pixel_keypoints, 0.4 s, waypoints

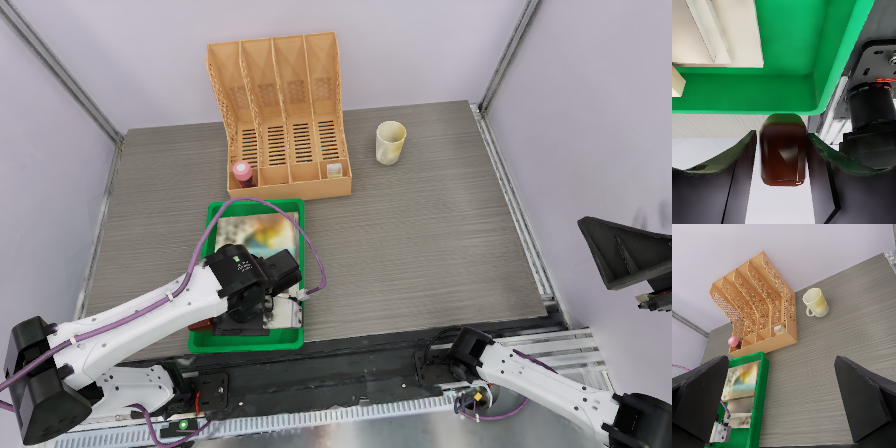R 312 8 381, -16 -85 50, 86 14 50, 89. L -221 189 688, -23 46 86, 4 88 -47, 38. Camera 826, -2 -46 -89

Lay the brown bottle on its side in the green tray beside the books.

R850676500756501500800520500 L396617532403655538404616529
